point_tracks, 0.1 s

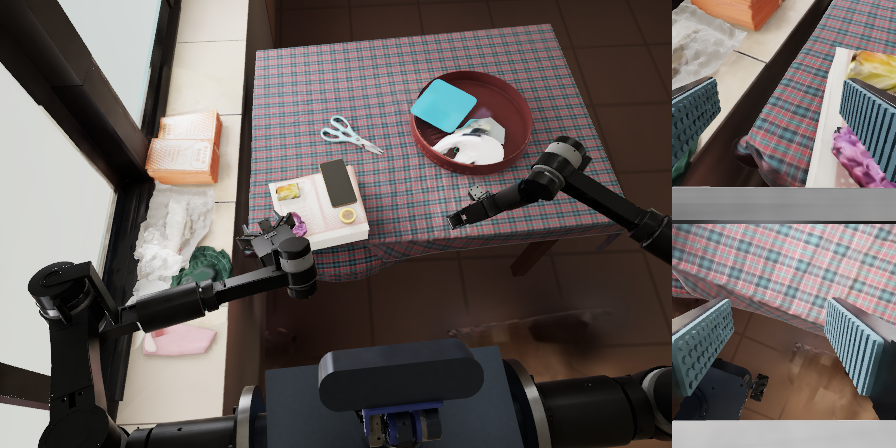R 311 -19 1167, -13 13 98, 90 -40 17, 59. L -191 -5 1211, -37 -36 86, 88 -44 19, 75. Camera 1212, -2 -44 -90
0: (484.8, 208.1, 1.049)
1: (449.6, 222.7, 1.160)
2: (477.4, 209.9, 1.173)
10: (272.3, 240.2, 1.108)
11: (277.3, 213.7, 1.220)
12: (243.1, 230.1, 1.202)

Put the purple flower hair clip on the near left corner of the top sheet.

0: (484.7, 208.0, 1.049)
1: (449.3, 222.8, 1.160)
2: (477.6, 209.8, 1.174)
10: (260.4, 246.6, 1.095)
11: (268.0, 218.3, 1.206)
12: (232.1, 234.1, 1.188)
